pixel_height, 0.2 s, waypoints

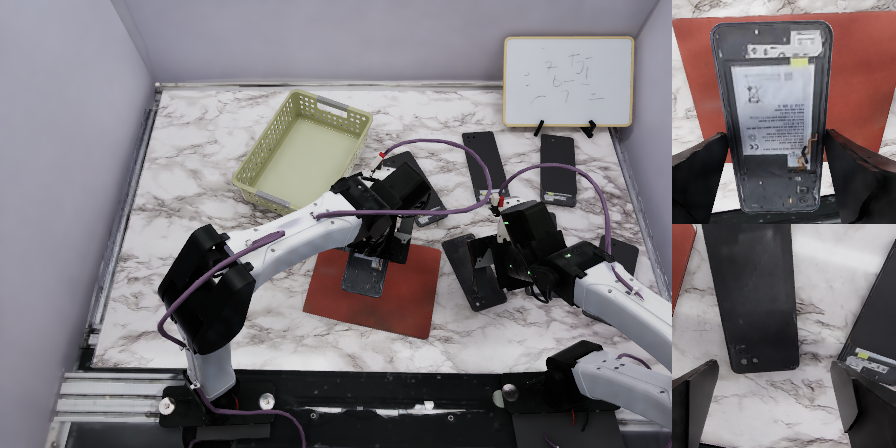R 289 874 372, -12 86 49, 97 1 23, 91. L 45 829 408, 9 91 40, 97 1 -24, 75. Camera 940, -2 87 49, 100 2 0

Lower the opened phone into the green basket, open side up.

R507268075503505499501 L363223153504503497485
